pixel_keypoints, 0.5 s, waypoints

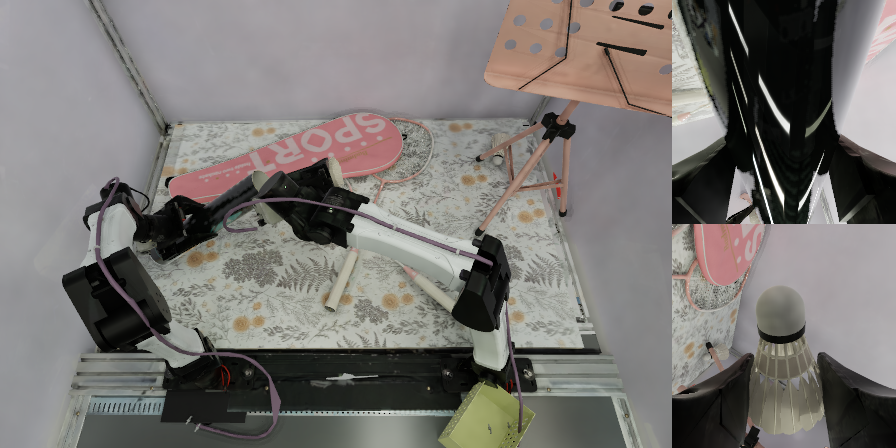R -21 -101 840, -6 -49 87, -32 -81 -49, 47. L -304 -3 961, 50 3 87, -35 -91 23, 66. Camera 955, -3 -51 -86

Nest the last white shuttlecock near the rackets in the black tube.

R464465502466424484450402489 L327497501368486495373511506
